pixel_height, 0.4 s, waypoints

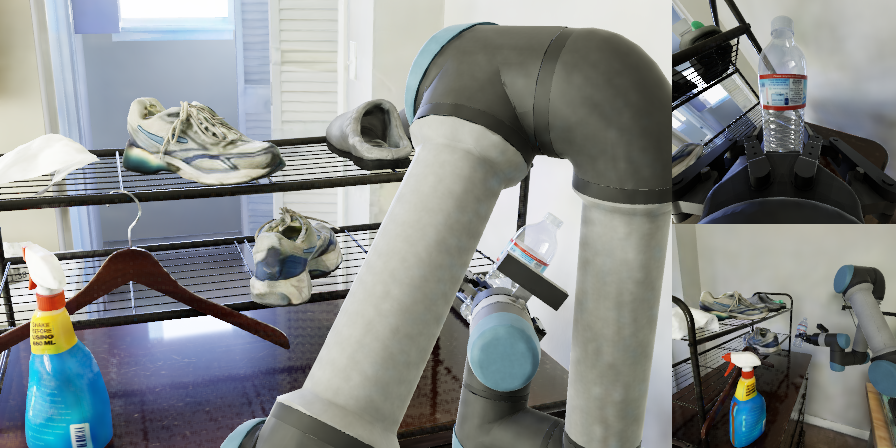R 235 443 980, 19 20 96, 81 52 -27, 59. Camera 588, 0 32 95, 100 0 0

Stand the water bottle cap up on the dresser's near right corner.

R518318111502512453460
